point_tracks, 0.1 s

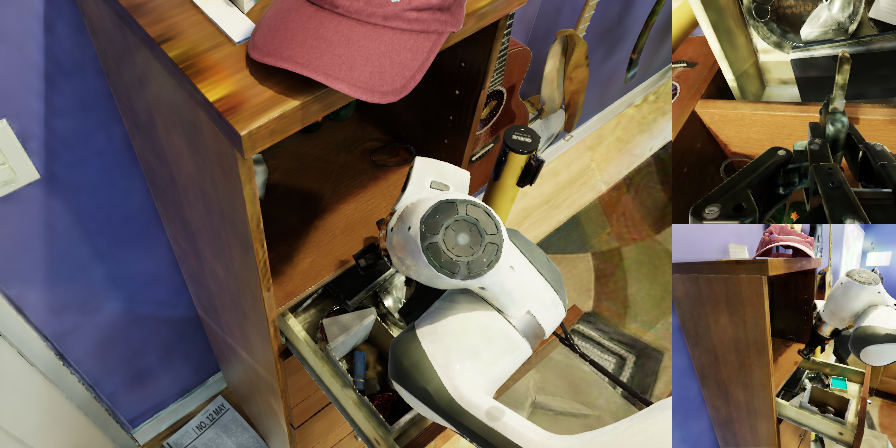R 78 23 850, -7 2 100, -88 47 -7, 16. Camera 764, 1 -56 -83
0: (409.1, 241.3, 0.730)
1: (403.9, 234.9, 0.851)
2: (381.2, 247.1, 0.849)

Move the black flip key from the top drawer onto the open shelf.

0: (376.1, 230.8, 0.746)
1: (367.8, 220.9, 0.866)
2: (356.1, 228.9, 0.865)
